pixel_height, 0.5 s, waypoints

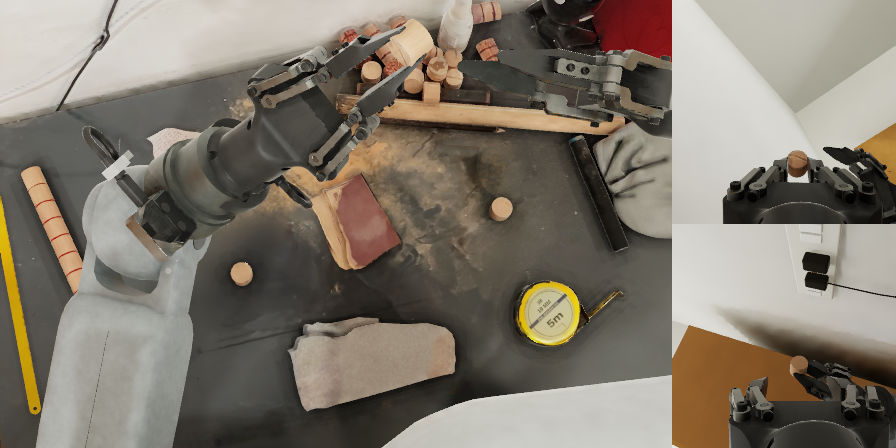R 102 585 249, -96 -27 10, -23 93 29, 69. L 43 576 255, 68 -70 24, 62 37 -70, 22. Camera 1076, 0 97 23, 100 0 0

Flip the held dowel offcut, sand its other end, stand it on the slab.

R480056503500500501501 L405050515504501497487
